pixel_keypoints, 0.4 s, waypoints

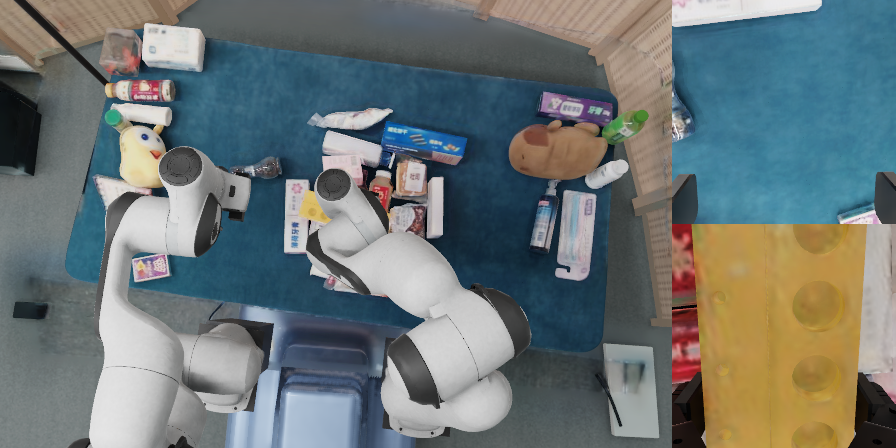R 24 -22 1440, 9 17 98, -30 95 -14, 66. L -249 -35 1231, 0 17 98, -13 98 -17, 85. Camera 1507, 0 -15 -99

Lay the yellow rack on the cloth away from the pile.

R540474448544476450536501454
